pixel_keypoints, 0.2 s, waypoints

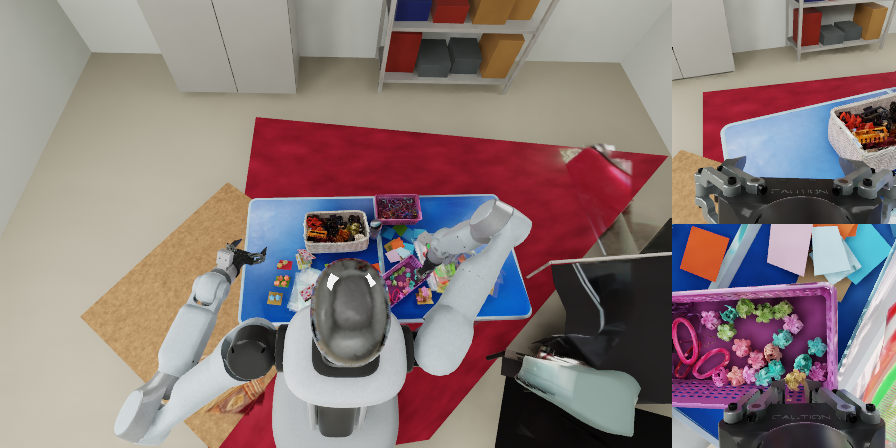R 348 231 1456, -11 58 81, 81 -42 41, 21. L -303 72 1297, 23 -41 88, 95 28 -12, 101. Camera 1432, 2 -46 -89

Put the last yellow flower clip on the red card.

R593558479581582482586577478
